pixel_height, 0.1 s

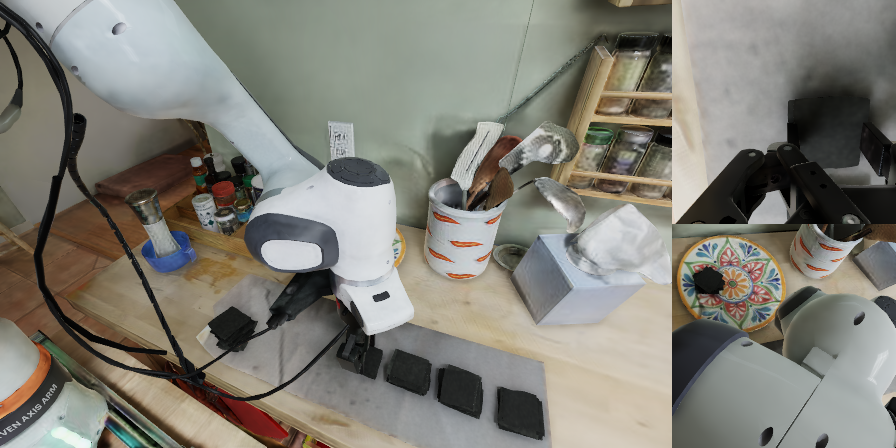R 8 506 322, -1 100 -1, 42 1 91, 50. Camera 524, -4 58 81, 100 7 0

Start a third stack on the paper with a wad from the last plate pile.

R366355016501499499526
